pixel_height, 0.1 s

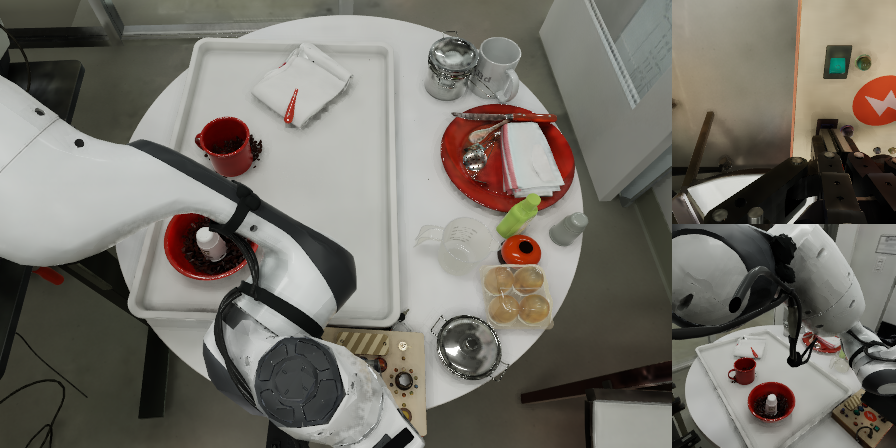R 60 695 49, 27 96 -1, 5 -1 100, 0. Camera 741, -1 89 45, 100 1 0

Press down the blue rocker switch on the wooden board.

R380413053499500501540
